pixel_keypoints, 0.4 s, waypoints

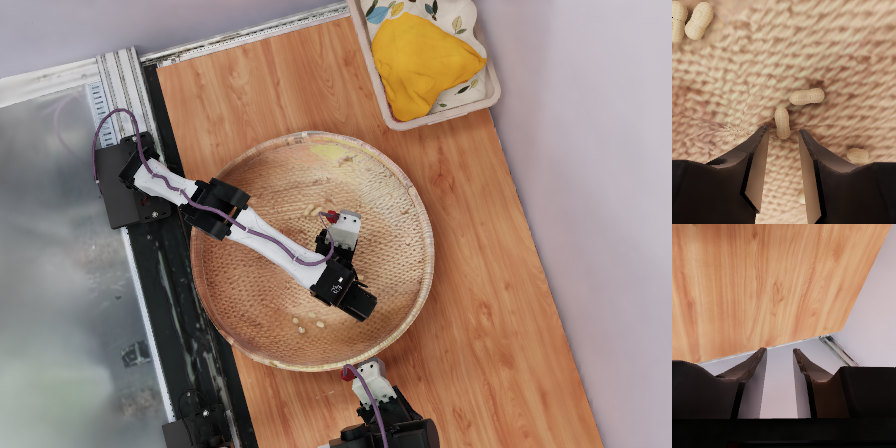R 135 354 1231, 33 -16 93, 80 -47 -37, 23. L -5 70 1464, 13 -42 90, 96 27 -2, 27. Camera 1493, 2 -16 -99

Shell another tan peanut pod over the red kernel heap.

R558839500565799500585786500 L488592508507555507486546507
